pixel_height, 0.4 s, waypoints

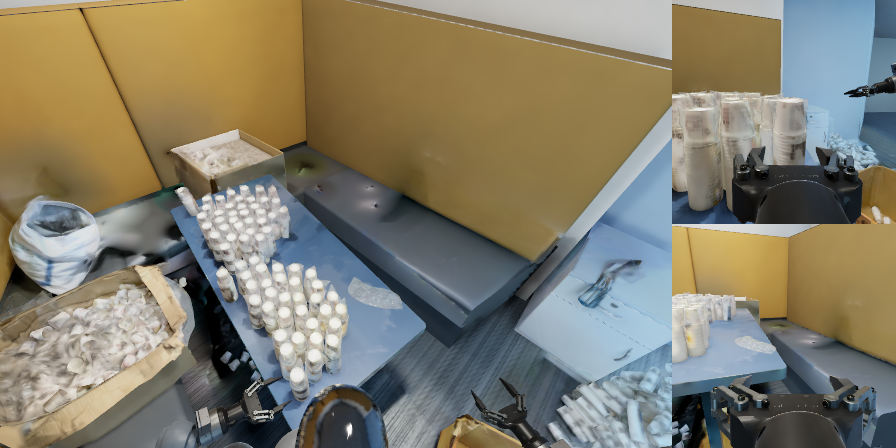R 491 997 316, -32 26 91, 94 -2 34, 103. L -118 1020 301, 87 13 48, 48 0 -88, 71. Camera 1431, 3 71 70, 100 -4 0

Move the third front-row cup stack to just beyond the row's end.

L274393428500499500501
